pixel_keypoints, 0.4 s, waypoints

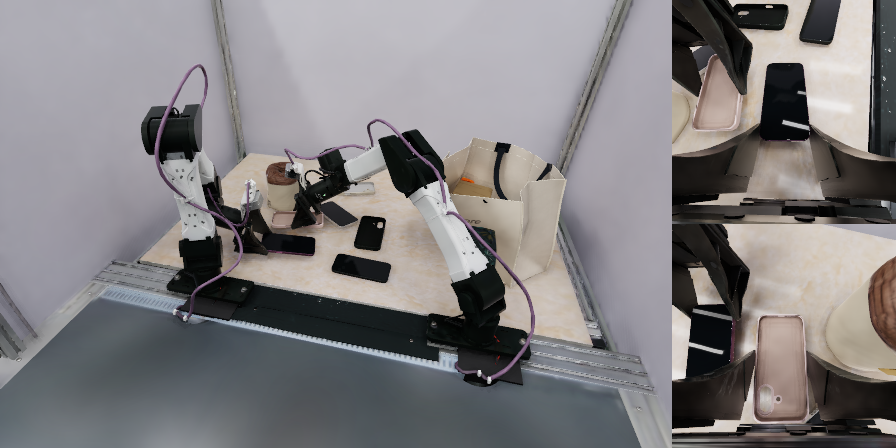R -122 -22 1129, -88 39 27, -1 -58 82, 75. L -188 45 1040, 92 31 26, 0 64 -77, 71. Camera 668, 0 -82 -57

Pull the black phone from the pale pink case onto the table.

R494473508459511510461486504 L388514495430548491435520490
